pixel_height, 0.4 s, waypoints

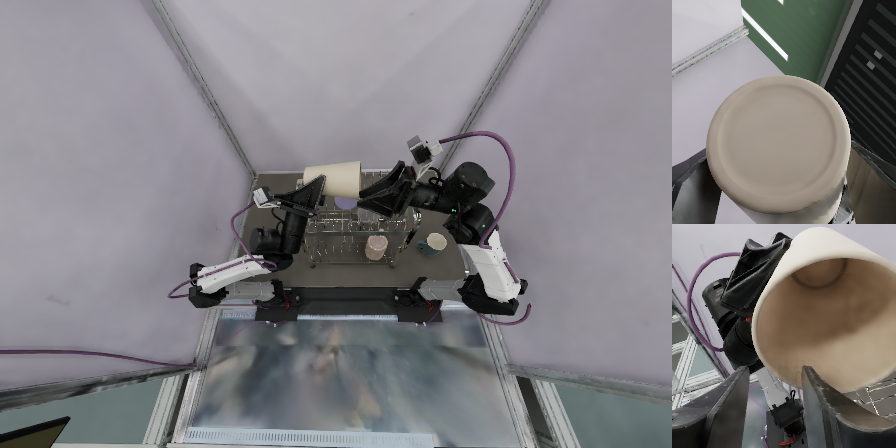R 50 377 285, -97 -17 15, 9 33 94, 33. L -48 372 334, 30 -63 71, -7 -76 -64, 71. Camera 960, -3 87 50, 100 3 0

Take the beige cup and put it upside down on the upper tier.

R362197578498502499502 L320181589502500502458
